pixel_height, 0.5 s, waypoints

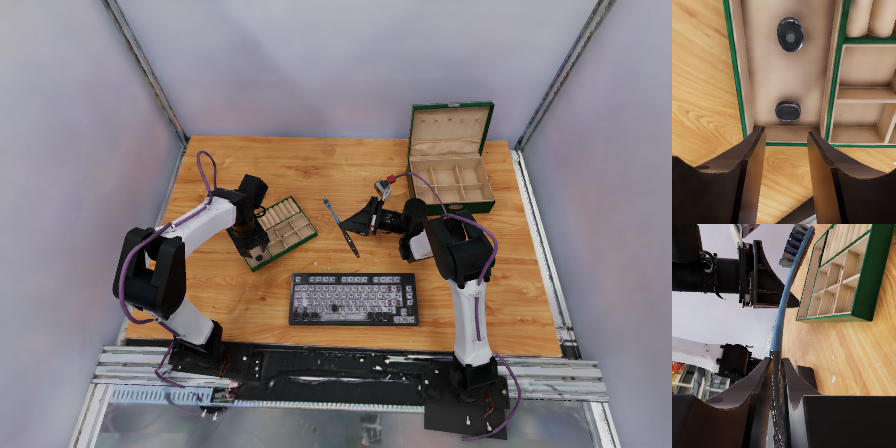R 1 856 510, -97 -4 26, 5 95 32, 8. L -246 901 456, -14 97 19, 84 2 55, 31. Camera 954, -2 86 51, 100 3 0

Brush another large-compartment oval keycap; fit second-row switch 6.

R344224098500500500492 L256252041501501500501
